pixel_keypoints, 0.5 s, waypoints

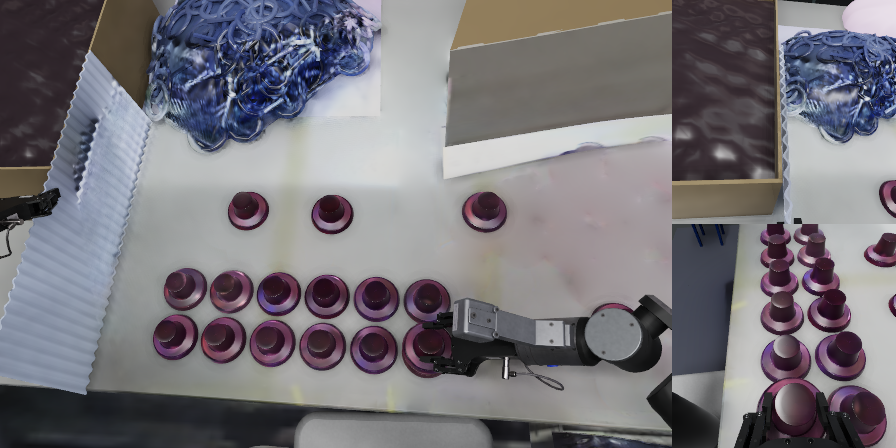R 141 174 759, -71 17 68, 16 -90 40, 41. L -444 -45 803, 19 -36 91, 98 -3 -22, 8. Camera 860, -10 -40 -91

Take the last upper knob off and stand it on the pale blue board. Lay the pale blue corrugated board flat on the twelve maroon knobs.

R675668465595681479597661458 L137475432205435443193436441
